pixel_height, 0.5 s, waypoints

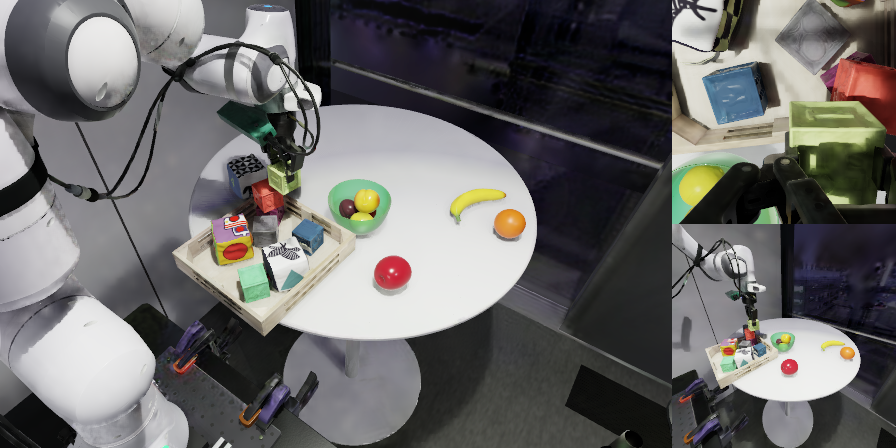R -116 604 773, -1 100 -3, -69 2 73, 46. Camera 773, 0 70 71, 100 0 0

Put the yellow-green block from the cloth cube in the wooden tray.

R301198150503476500460
